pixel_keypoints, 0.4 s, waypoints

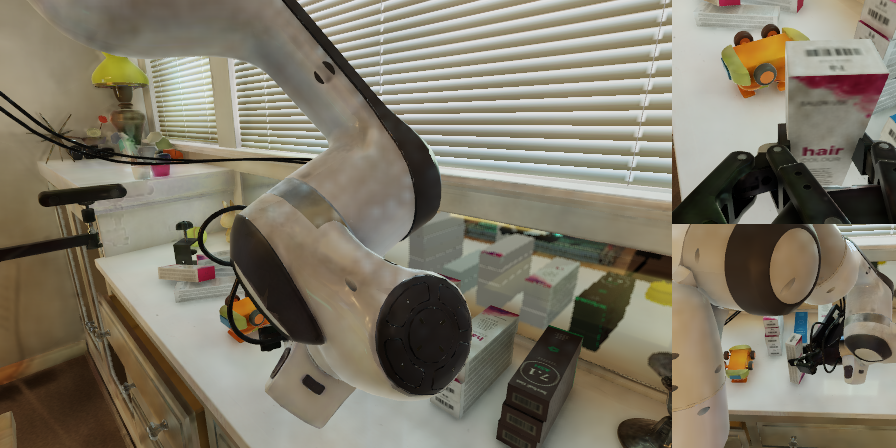R -51 147 535, -31 24 92, 93 -12 35, 45. Camera 388, -2 -96 -28

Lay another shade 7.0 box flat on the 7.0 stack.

R490640492457643506474638481
